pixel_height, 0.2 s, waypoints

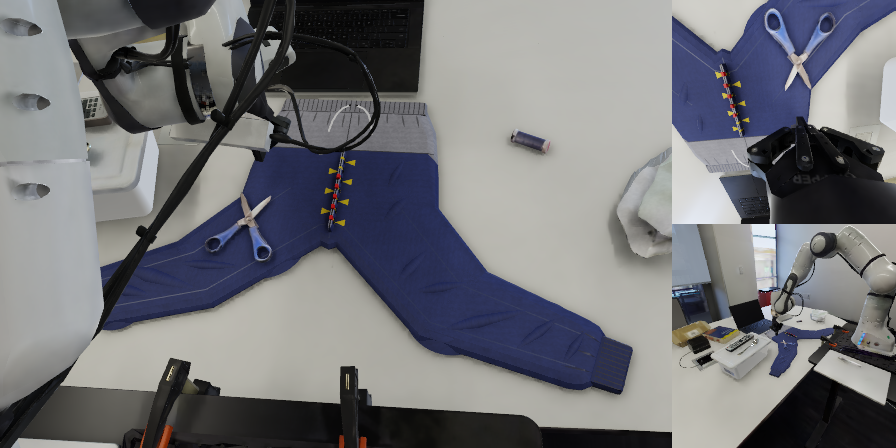R -223 786 624, -1 100 2, -97 -2 23, 1. Camera 850, -11 85 52, 99 13 0

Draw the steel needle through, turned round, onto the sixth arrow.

R279153068499438498499
